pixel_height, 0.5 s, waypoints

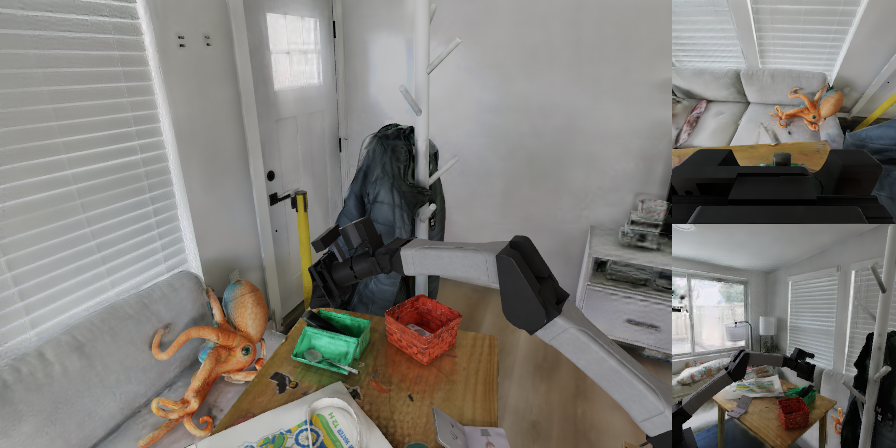R -70 504 802, -80 47 37, 42 0 91, 45. Camera 623, -2 36 93, 100 6 0

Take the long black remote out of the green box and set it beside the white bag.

R319316068500503498501
